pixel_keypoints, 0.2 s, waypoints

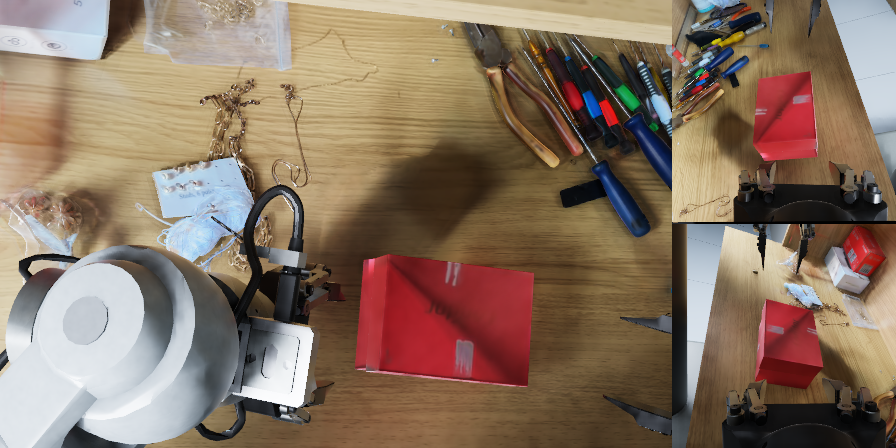R 230 108 816, -82 -22 52, 18 -98 -13, 65. L -4 87 763, 36 9 93, -14 99 -4, 63. Camera 859, 26 -21 -94

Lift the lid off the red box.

R889749513757723509769643515 L444651522501728519515575519
